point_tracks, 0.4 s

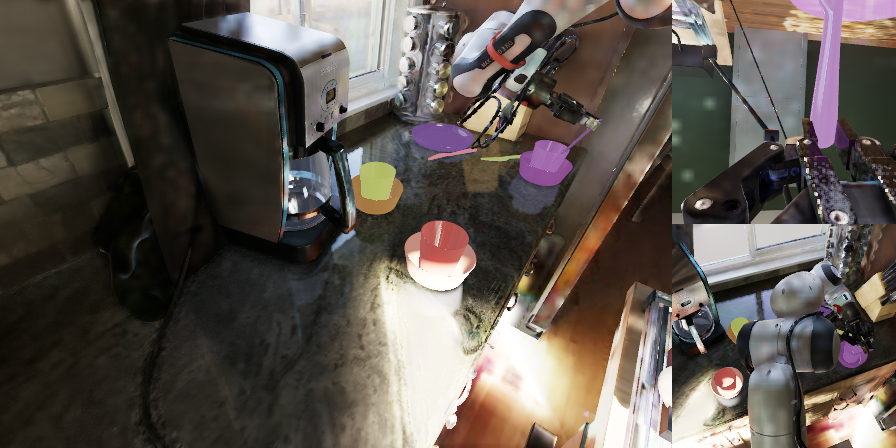R 578 -229 777, 80 57 -18, 51 -48 71, 21. Camera 442, 2 -79 -61
0: (544.1, 95.4, 0.799)
1: (592.7, 124.8, 0.763)
2: (592.3, 119.9, 0.791)

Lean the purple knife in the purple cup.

0: (541.5, 94.6, 0.804)
1: (588.9, 123.2, 0.777)
2: (589.0, 120.4, 0.791)
